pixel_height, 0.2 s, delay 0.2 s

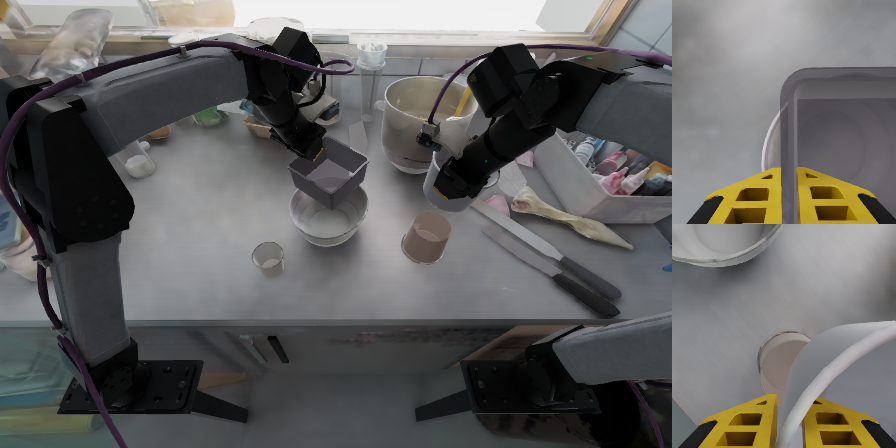R 200 360 370, -27 91 30, 62 -7 78, 8. L -49 377 487, 29 89 36, 77 1 -64, 3. Camera 568, 1 79 61, 100 -1 0

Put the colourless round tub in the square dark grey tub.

R442187208499500500494 L316163165492507503497
